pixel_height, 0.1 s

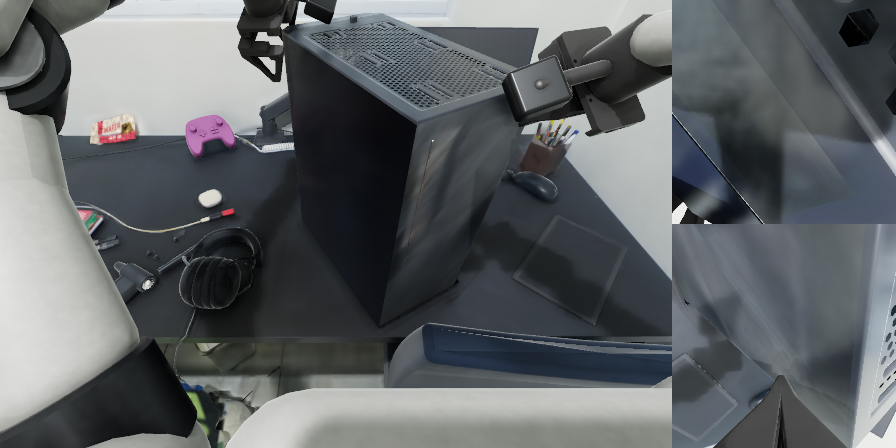R 235 202 372, -24 80 55, -29 -60 75, 0. L -97 212 617, 12 93 34, -16 36 -92, 90. Base. Camera 610, 0 72 70, 100 0 0

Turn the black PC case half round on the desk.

R525119407499500500500 L279056402501500500499 B500500500
